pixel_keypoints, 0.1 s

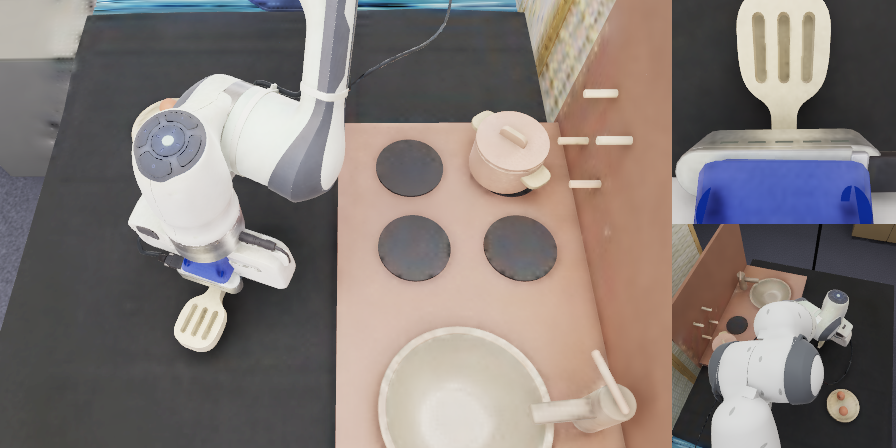R -149 58 771, 1 47 88, -94 -29 17, 19. Camera 758, -2 -46 -89

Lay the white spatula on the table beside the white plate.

R347437463377511472364506467
